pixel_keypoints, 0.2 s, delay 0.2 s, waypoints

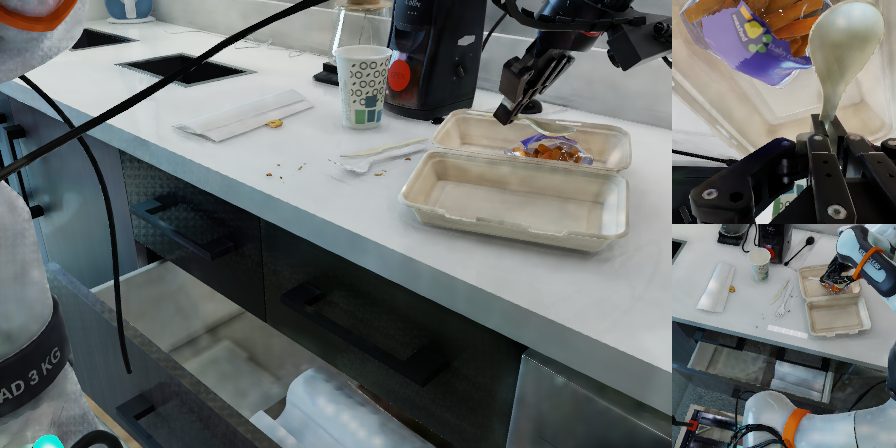R 216 -141 774, -33 64 69, -71 31 -63, 8. Camera 309, 0 -89 -46

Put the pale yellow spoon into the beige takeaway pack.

R724243520675359513667364520
